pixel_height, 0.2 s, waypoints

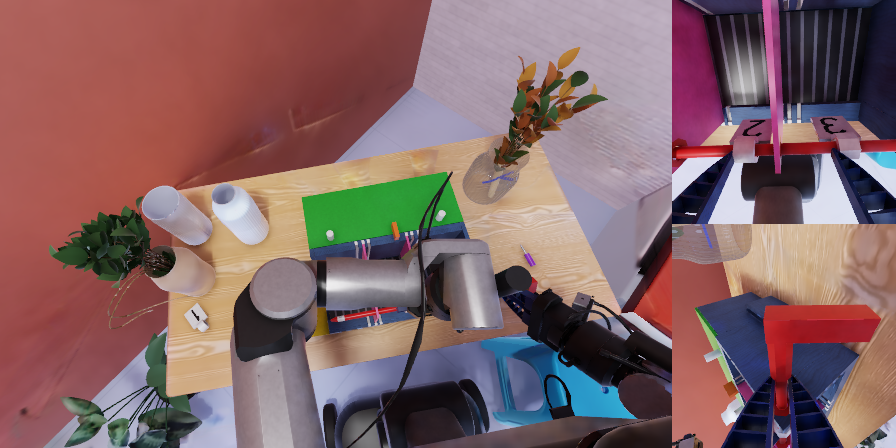R 342 752 127, -43 60 67, 11 77 -62, 12. L 165 737 95, 0 100 3, 99 0 17, 95. Camera 895, -5 93 37, 100 5 0

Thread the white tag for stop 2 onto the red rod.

R498291146501500501488 L427305158500500500501
